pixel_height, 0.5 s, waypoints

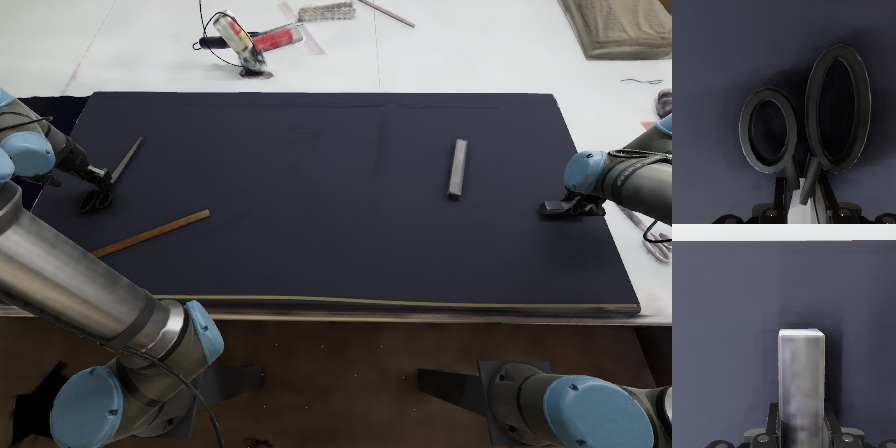R 619 708 377, 0 100 -1, -1 -1 -100, 27. L -671 713 457, 1 100 0, -97 1 24, 22. Camera 762, -1 91 42, 100 1 0

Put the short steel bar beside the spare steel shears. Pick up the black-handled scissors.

R572203076501500500473 L099181072500500500478
